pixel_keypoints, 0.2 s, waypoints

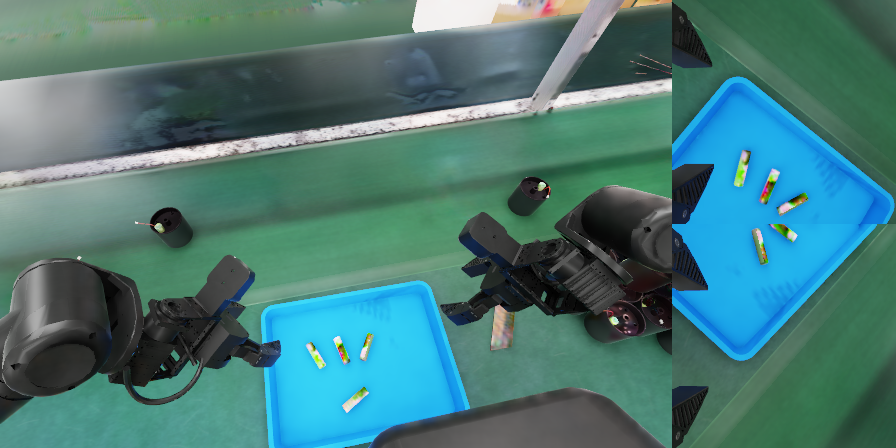R 231 129 657, -28 30 91, 58 -70 41, 87. L -143 192 622, 22 25 94, 75 57 -33, 87. Camera 784, 0 -50 -87

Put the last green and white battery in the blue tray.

done
